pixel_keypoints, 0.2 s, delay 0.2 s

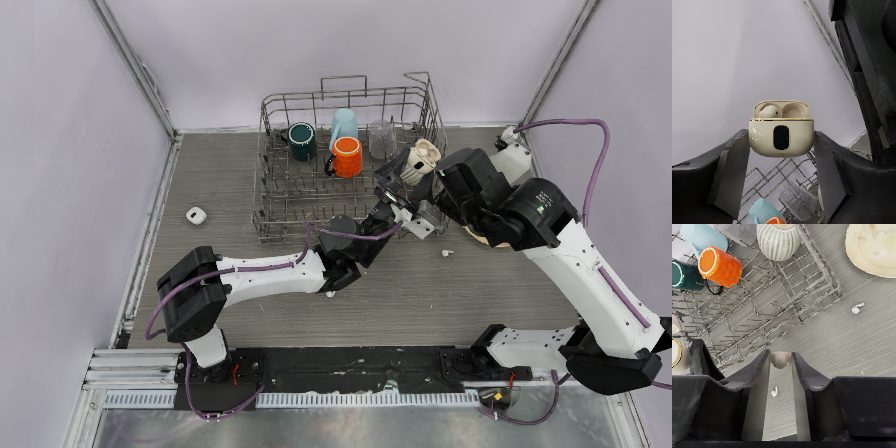R 212 -51 724, 11 -36 92, 82 55 12, 21. L 147 -105 691, 61 -79 -9, 77 56 29, 54. Camera 941, -3 -51 -86

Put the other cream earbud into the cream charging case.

R669455499675404468687426463 L594509550648450519622419546
